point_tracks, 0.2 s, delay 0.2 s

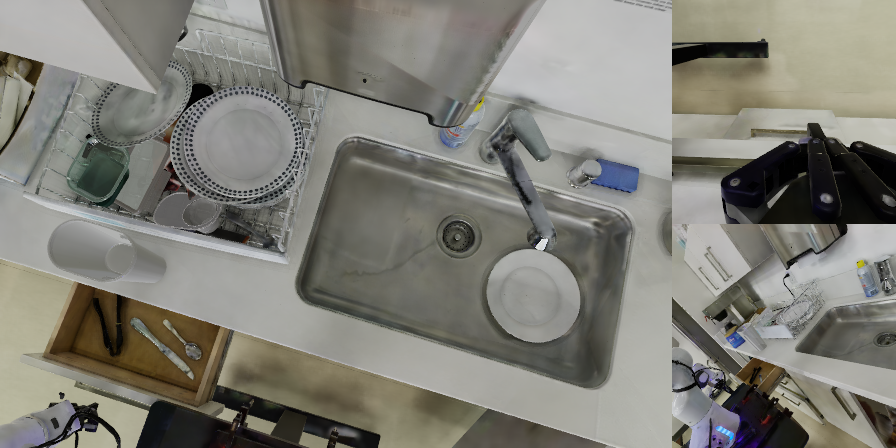R -583 442 1128, 9 11 99, -95 -28 12, 0. Camera 1077, 0 -21 -98
0: (58.7, 423.9, 1.009)
1: (96.4, 410.0, 1.127)
2: (88.8, 407.2, 1.129)

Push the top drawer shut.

0: (58.2, 421.7, 1.017)
1: (94.9, 406.3, 1.136)
2: (87.3, 403.8, 1.138)
